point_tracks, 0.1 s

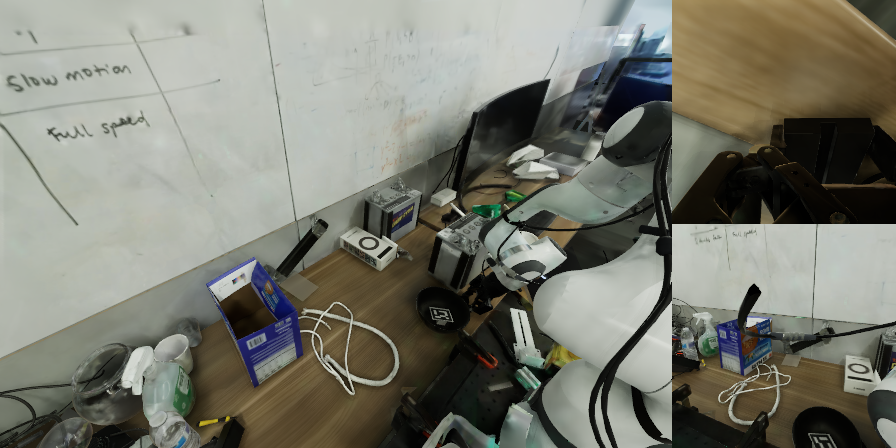R 466 284 970, -42 65 64, -28 58 -77, 61. Camera 836, -3 -80 -60
0: (492.5, 286.6, 0.893)
1: (465.1, 294.4, 1.001)
2: (467.2, 312.7, 0.938)

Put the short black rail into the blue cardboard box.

0: (492.6, 286.6, 0.893)
1: (465.7, 298.7, 0.985)
2: (466.7, 307.9, 0.954)
